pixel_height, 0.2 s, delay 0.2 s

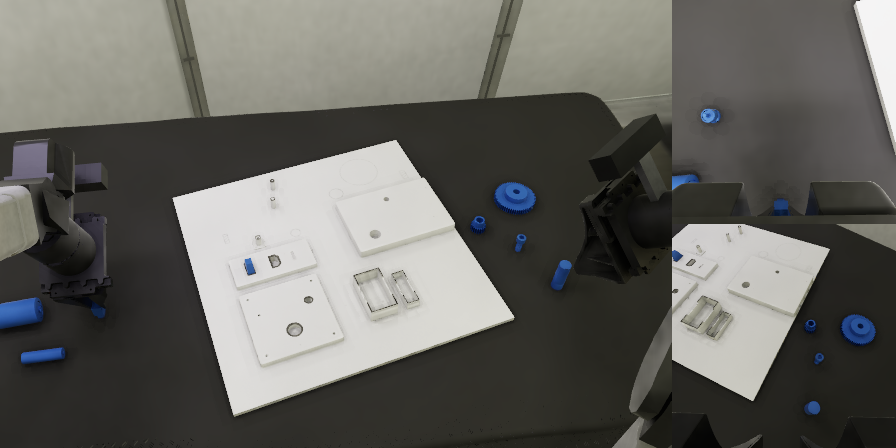R 297 586 459, -49 71 50, 72 1 70, 31. L -317 673 463, -5 91 40, 99 0 13, 9. Camera 711, -1 75 66, 100 1 0

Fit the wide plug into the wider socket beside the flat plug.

R591261125500500500499 L183236104509487497491
